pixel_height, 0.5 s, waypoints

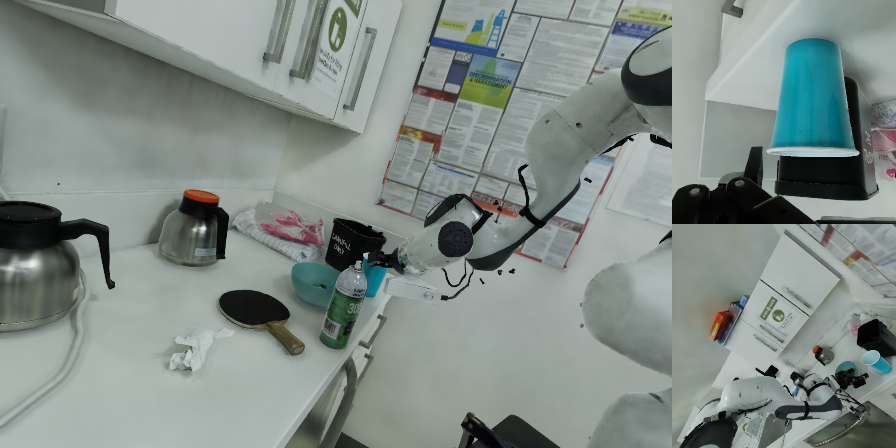R 234 283 917, -9 53 84, -99 1 -11, 88. Camera 411, 6 22 97, 96 -29 0

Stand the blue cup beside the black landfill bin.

R387267130501502501499
